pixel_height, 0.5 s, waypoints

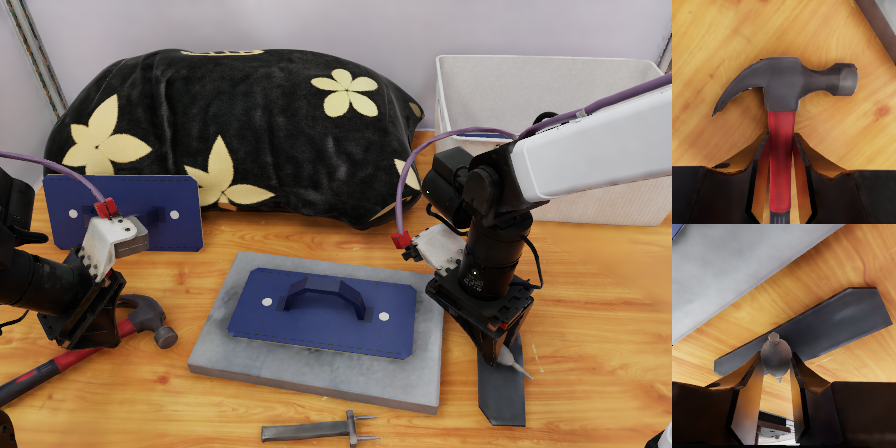R 183 526 361, -2 100 1, 73 1 69, 23. L -297 527 390, 45 81 37, 65 -2 -76, 22. Camera 549, -1 67 75, 100 2 0

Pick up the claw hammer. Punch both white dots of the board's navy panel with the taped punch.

R500315083516490527477 L095268136529514505478
